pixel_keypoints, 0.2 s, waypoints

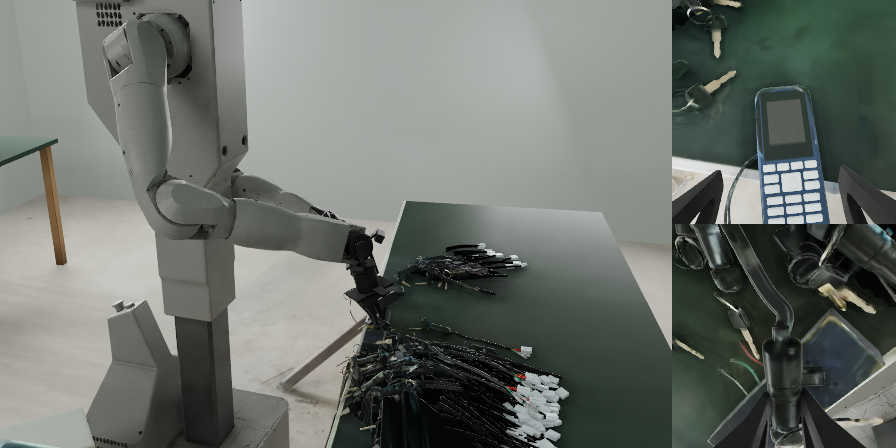R 105 235 1738, 29 89 36, -85 41 -33, 19. L 112 150 1998, 66 70 25, -3 36 -93, 72. Camera 881, 0 -94 -34

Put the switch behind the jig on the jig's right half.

R526577499543637497537643501 L511535496538591493538568498
